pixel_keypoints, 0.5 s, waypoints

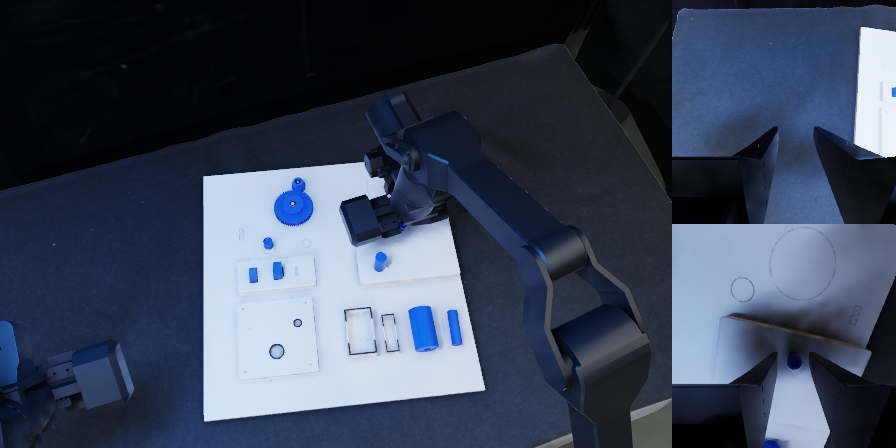R 98 0 820, -4 34 94, 94 -29 15, 28. L -309 161 605, -17 -11 98, 95 -27 14, 32. Camera 771, 0 -44 -90

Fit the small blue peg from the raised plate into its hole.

R580452500559504503573496498 L173797501240711500196730501
